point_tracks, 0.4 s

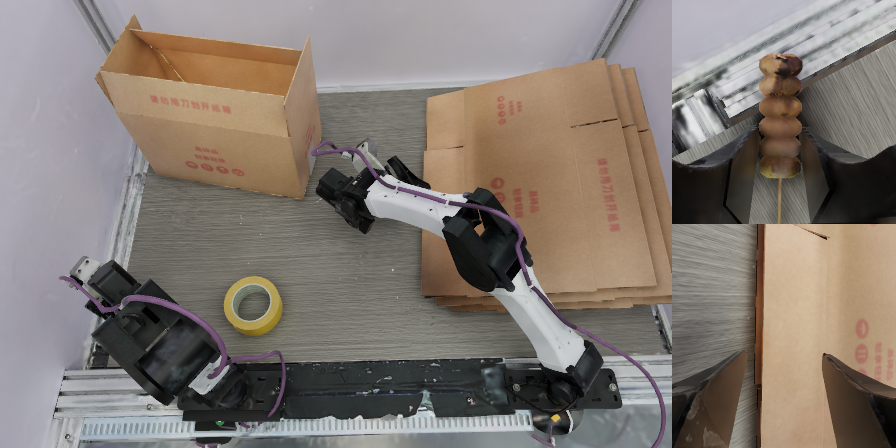R 168 -73 1039, 59 -44 68, 59 -34 -73, 63. L -440 174 1003, -65 2 76, 44 -80 41, 31. Camera 963, -5 -47 -88
0: (384.7, 214.3, 0.957)
1: (400.2, 197.8, 1.069)
2: (427.5, 182.9, 1.008)
10: (146.2, 313.7, 0.912)
11: (133.5, 296.4, 1.013)
12: (118.3, 317.7, 0.992)

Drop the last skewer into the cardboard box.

0: (384.7, 214.3, 0.957)
1: (400.3, 197.8, 1.069)
2: (427.5, 183.0, 1.008)
10: (142.1, 306.1, 0.876)
11: (127.0, 292.9, 0.974)
12: (117.3, 306.9, 0.962)
